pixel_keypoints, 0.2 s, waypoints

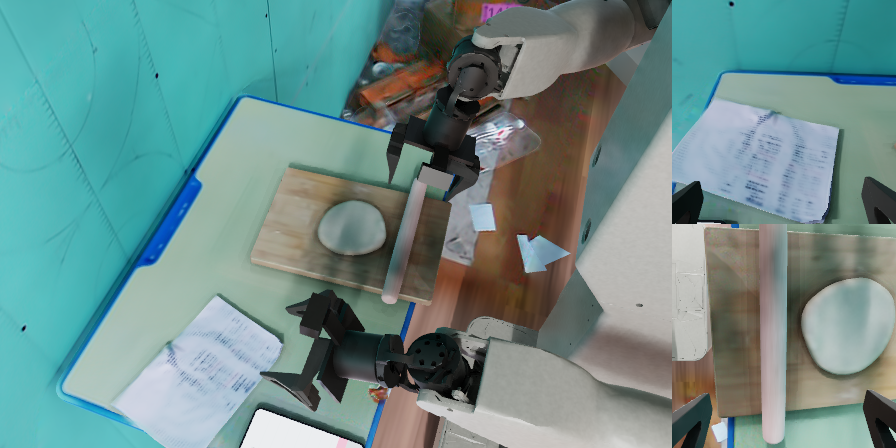R 128 -59 936, -24 70 68, -95 -32 0, 88. L -69 153 793, -88 -5 47, 32 -79 52, 89. Camera 868, 0 -57 -82

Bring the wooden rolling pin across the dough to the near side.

done
